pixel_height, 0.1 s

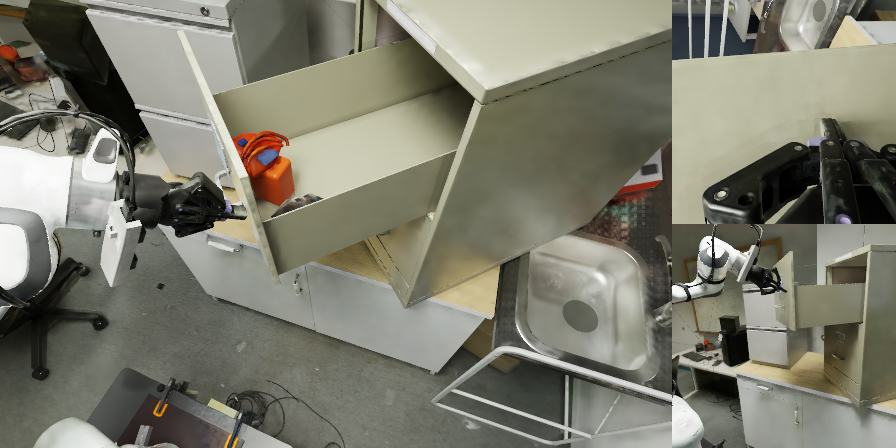R -156 490 350, 82 53 23, -52 85 -11, 0. Camera 1099, -1 83 56, 100 1 0

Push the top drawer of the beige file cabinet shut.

R271200610497498499499
